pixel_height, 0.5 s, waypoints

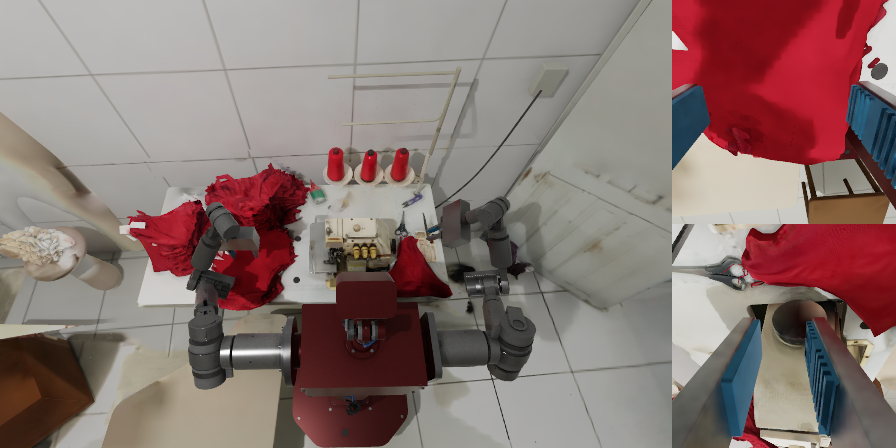R 334 1146 591, -46 88 14, -14 8 -99, 23. L -331 1138 512, 4 100 1, 100 -4 -2, 74. Camera 1330, -1 87 49, 100 1 0

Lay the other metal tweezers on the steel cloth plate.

R434219147494543511501 L245254192500500500500
